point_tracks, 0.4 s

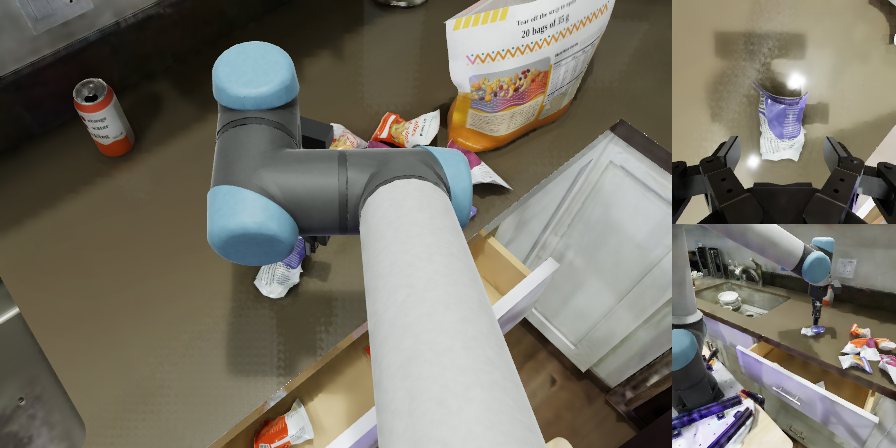R -72 16 766, 0 52 85, 93 31 -19, 75. Camera 746, -1 -52 -85
0: (272.8, 183.8, 0.663)
1: (249.2, 225.2, 0.775)
2: (314.7, 247.5, 0.757)

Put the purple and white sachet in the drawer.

0: (273.2, 190.2, 0.673)
1: (249.8, 230.3, 0.785)
2: (314.7, 252.2, 0.767)
